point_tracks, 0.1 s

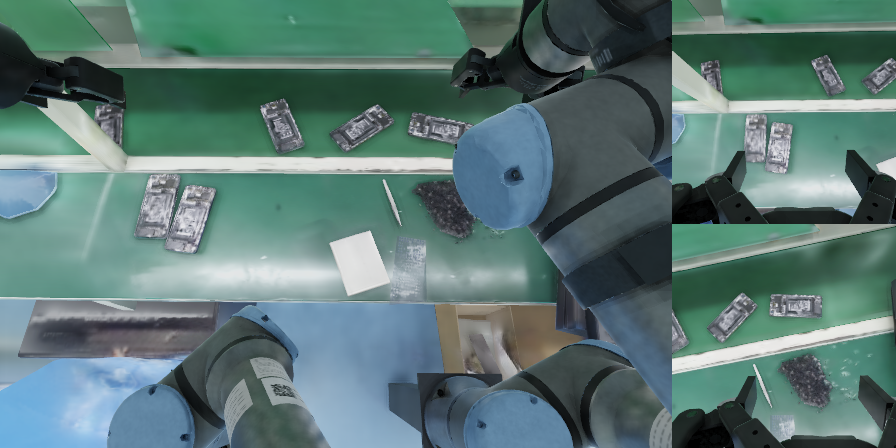R 236 -191 532, 5 -1 100, 98 18 -5, 87. L -302 -149 425, -1 -9 100, 100 1 1, 88. Camera 749, -1 -39 -92
0: (532.9, 61.3, 0.412)
1: (457.0, 91.0, 0.534)
2: (528.3, 102.8, 0.529)
10: (-12.0, 64.5, 0.305)
11: (130.1, 100.7, 0.425)
12: (40.2, 99.7, 0.425)

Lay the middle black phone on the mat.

0: (477.1, 54.1, 0.474)
1: (423.3, 84.4, 0.599)
2: (484.7, 104.5, 0.588)
